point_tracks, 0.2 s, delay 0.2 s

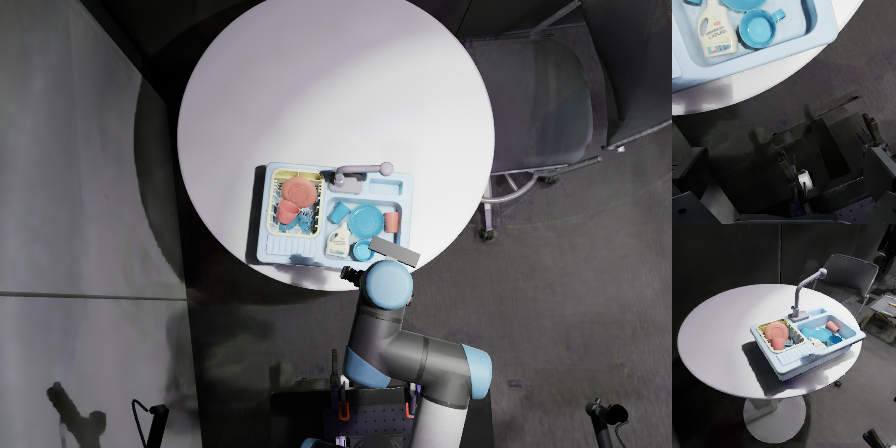R 79 127 1092, 0 13 99, 92 38 -5, 85. Camera 1475, 0 -15 -99
0: (379.5, 285.5, 0.973)
1: (351.0, 276.4, 1.095)
2: (398.6, 296.2, 1.090)

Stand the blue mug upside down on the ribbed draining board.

0: (354.3, 206.2, 0.974)
1: (326.5, 214.0, 1.093)
2: (377.7, 218.1, 1.092)
